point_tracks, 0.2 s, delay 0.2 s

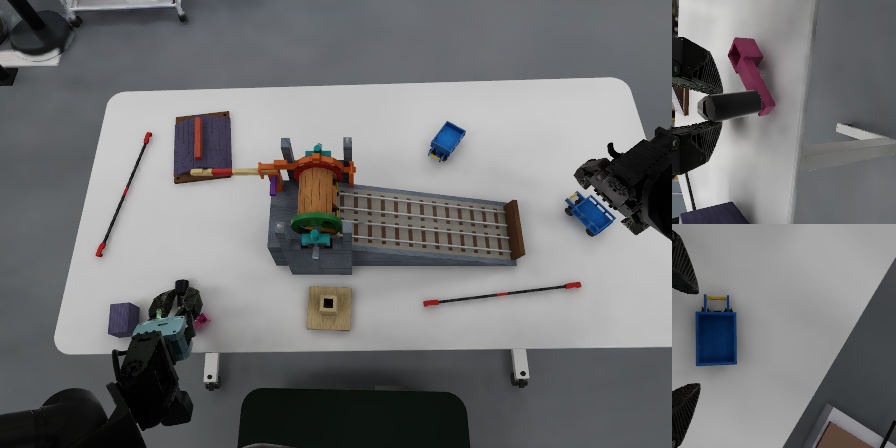R 481 -34 830, 32 18 93, 58 74 -34, 79. L -292 128 872, -9 -44 90, -99 16 -2, 24. Camera 860, -4 -39 -92
0: (620.7, 188.7, 0.718)
1: (582.5, 185.7, 0.847)
2: (625.2, 225.9, 0.813)
10: (166.4, 332.7, 0.764)
11: (170.0, 293.5, 0.871)
12: (193.2, 289.8, 0.872)

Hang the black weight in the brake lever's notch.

0: (620.7, 188.6, 0.718)
1: (582.3, 185.4, 0.847)
2: (625.5, 226.1, 0.813)
10: (157.1, 327.2, 0.730)
11: (168.4, 285.8, 0.837)
12: (179.3, 284.0, 0.837)
